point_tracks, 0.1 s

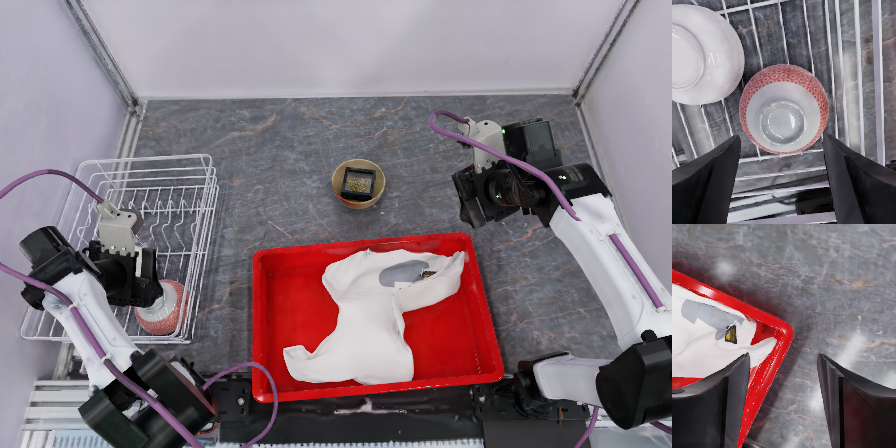R 251 -32 875, -27 -6 96, 87 -45 22, 56. L -356 114 898, 18 -7 98, 98 12 -17, 63. Camera 957, -3 -48 -87
0: (519.2, 208.3, 0.760)
1: (459.4, 215.7, 0.867)
2: (493.6, 197.0, 0.883)
10: (97.7, 300.9, 0.780)
11: (161.9, 289.5, 0.890)
12: (120.4, 283.0, 0.905)

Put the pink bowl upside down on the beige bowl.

0: (519.2, 208.3, 0.760)
1: (459.1, 215.8, 0.867)
2: (493.7, 196.9, 0.883)
10: (102.1, 304.6, 0.793)
11: (164.9, 293.1, 0.904)
12: (123.9, 287.0, 0.918)
